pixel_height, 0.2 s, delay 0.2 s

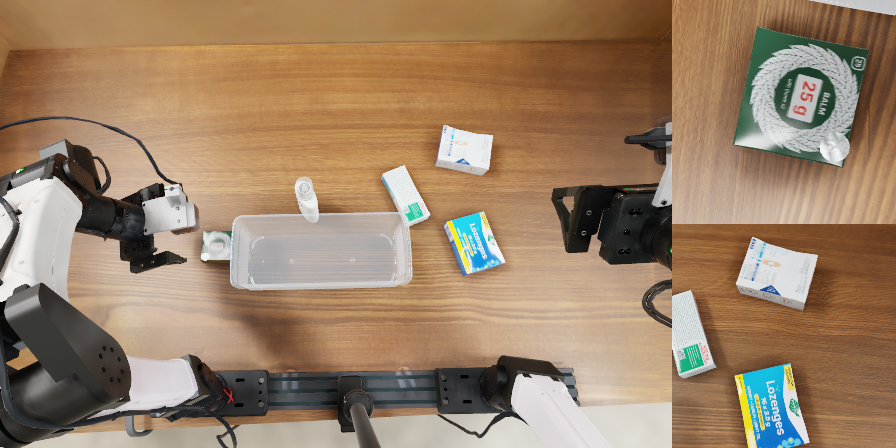R 289 403 160, -3 75 66, 100 -1 4, 96. L -276 675 196, 39 92 8, 19 0 -98, 90. Camera 788, 0 95 30, 100 0 0

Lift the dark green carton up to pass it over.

L182240098497505497499
